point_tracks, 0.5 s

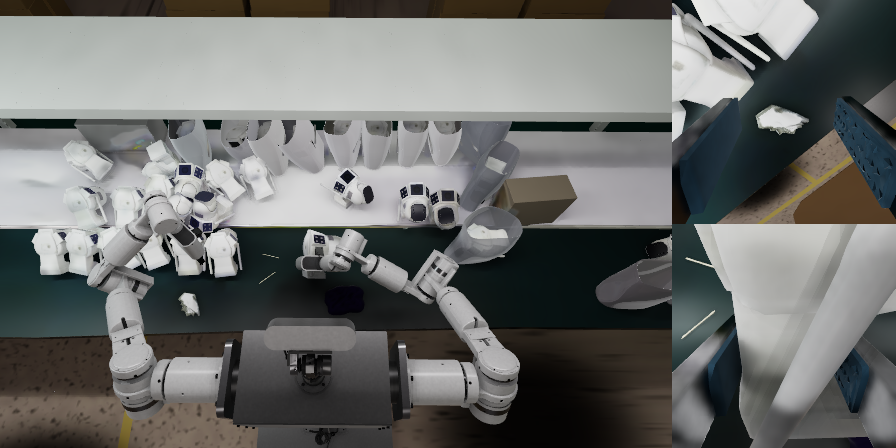R -87 144 1388, -32 11 94, 95 5 31, 40. L -463 102 1269, 2 52 85, 74 57 -36, 53. Camera 1406, 0 -48 -88
0: (321.2, 263.7, 1.275)
1: (303.7, 264.0, 1.379)
2: (319.8, 264.3, 1.398)
10: (182.1, 237.2, 1.167)
11: (202.1, 261.9, 1.256)
12: (188.6, 248.5, 1.282)

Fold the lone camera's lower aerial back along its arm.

0: (329.9, 272.3, 1.265)
1: (306.8, 265.7, 1.353)
2: (313.4, 262.7, 1.368)
10: (182.0, 237.3, 1.167)
11: (201.8, 261.8, 1.256)
12: (188.5, 248.8, 1.282)
